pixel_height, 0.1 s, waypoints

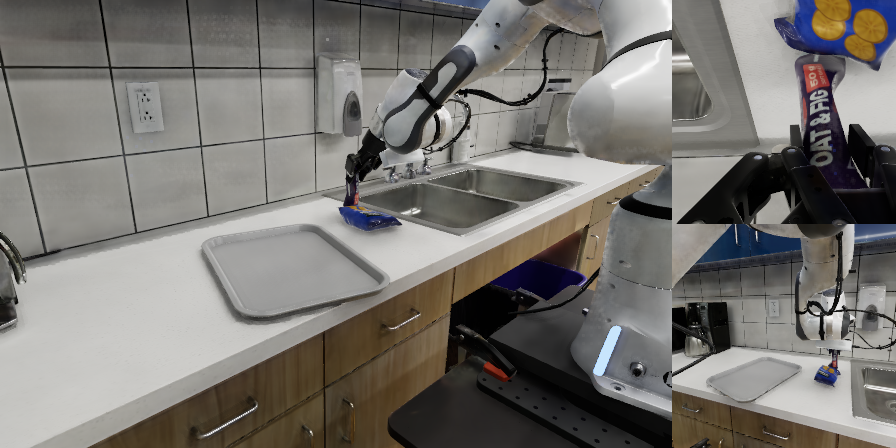R 54 280 1223, -40 80 45, -75 0 -66, 40. Camera 397, 0 32 95, 100 0 0

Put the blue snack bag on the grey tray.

R360180114492495492460
